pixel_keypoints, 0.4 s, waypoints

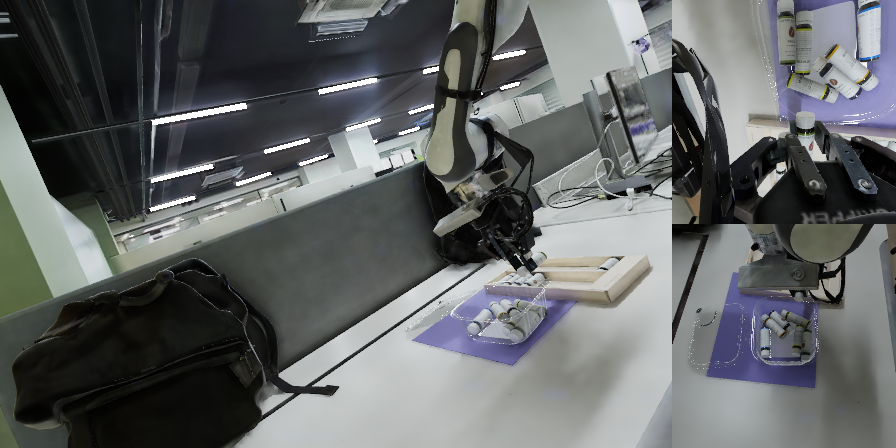R 398 89 722, 54 83 -14, -28 33 90, 22. Camera 362, -37 -93 -5

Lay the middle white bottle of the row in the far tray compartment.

R689489578736542580729547551
